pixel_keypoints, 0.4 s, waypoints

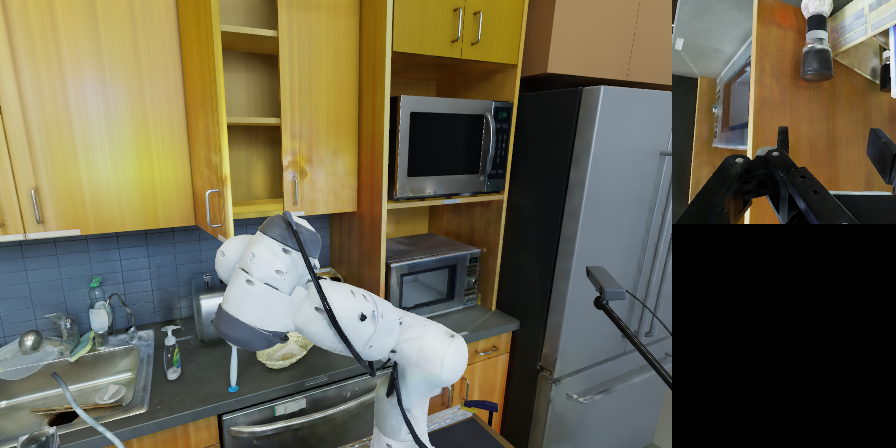R -27 204 1231, 54 30 79, -79 -13 59, 61. Camera 899, 0 -97 -23

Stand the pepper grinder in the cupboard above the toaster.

R474588547504605540484595544
